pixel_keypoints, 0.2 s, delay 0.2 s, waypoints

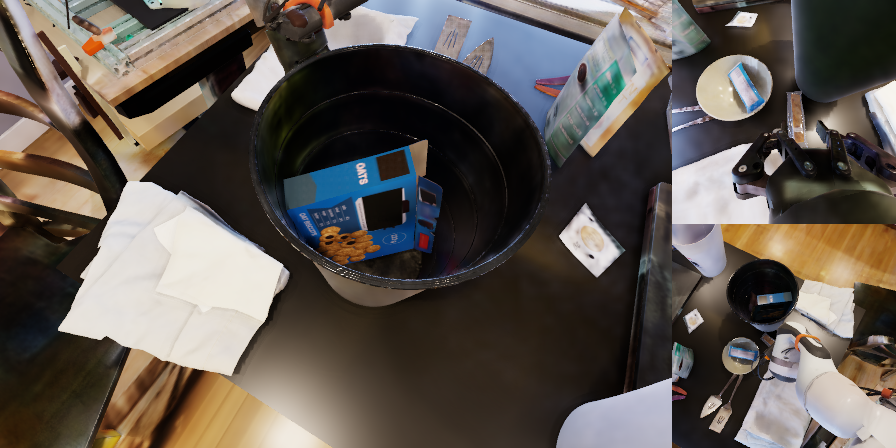R 0 -154 580, 39 74 55, -70 62 -35, 54. Camera 537, 2 -45 -89

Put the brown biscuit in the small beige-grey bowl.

R472249488521342487487382483
